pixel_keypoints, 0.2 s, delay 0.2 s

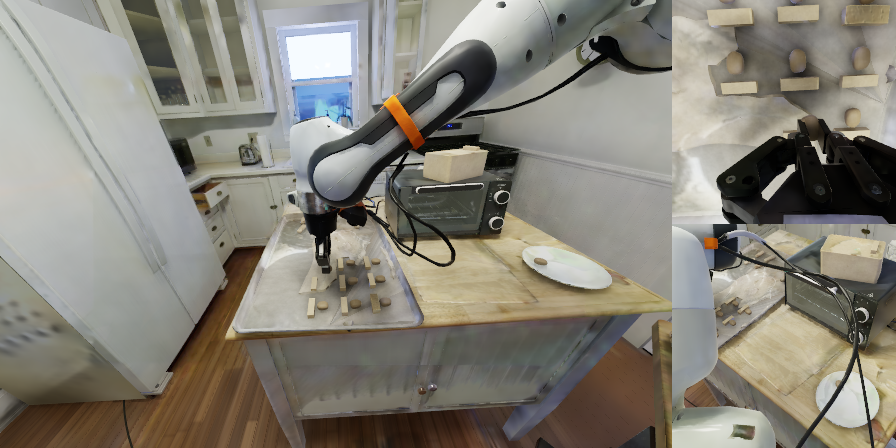R -26 112 544, 6 89 46, 0 46 -89, 16. Camera 428, -7 -88 -47

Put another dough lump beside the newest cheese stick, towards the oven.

R482522551487573534487580562
